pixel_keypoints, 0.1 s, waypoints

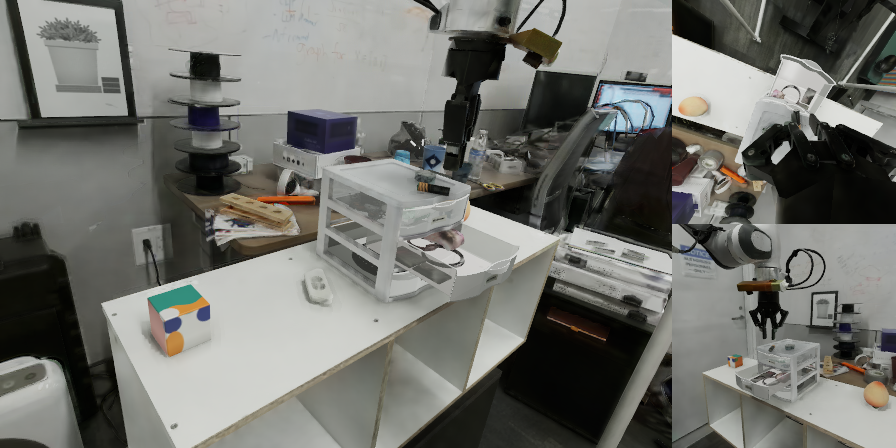R 176 -94 590, -7 93 37, -46 30 -84, 29. Camera 365, 9 -91 -40

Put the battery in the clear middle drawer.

R615279519604398531598410512
